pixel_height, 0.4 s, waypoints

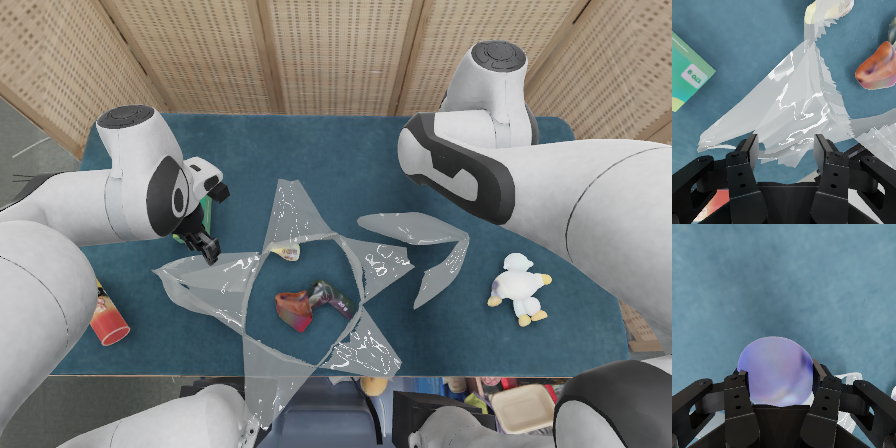R 222 686 378, 3 100 2, 92 -2 -39, 47. L -264 705 208, 1 96 -27, 80 -17 -58, 50. Camera 881, 1 94 35, 100 -1 0

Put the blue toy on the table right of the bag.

R451172120497510503460 L254250174509548493499
